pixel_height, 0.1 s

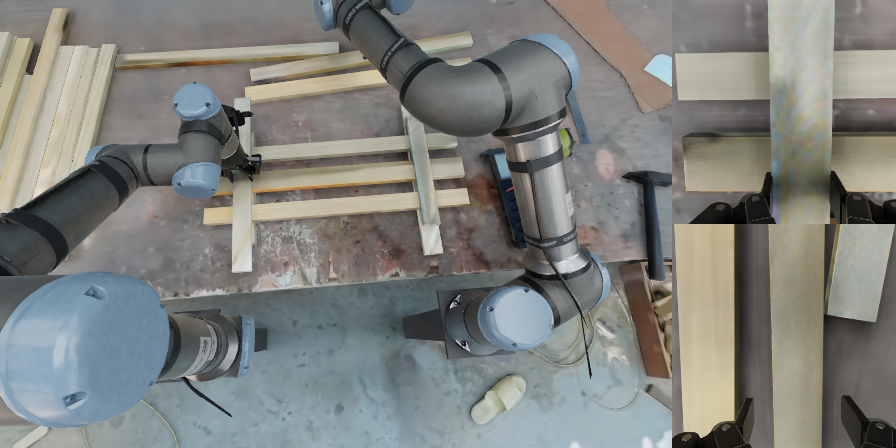R 73 842 825, 0 100 0, -20 0 98, 71. L -257 825 389, -1 100 0, 100 1 8, 46. Camera 895, -1 95 30, 100 1 0

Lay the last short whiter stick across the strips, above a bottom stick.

R363051037500500500499 L242177070500500500460
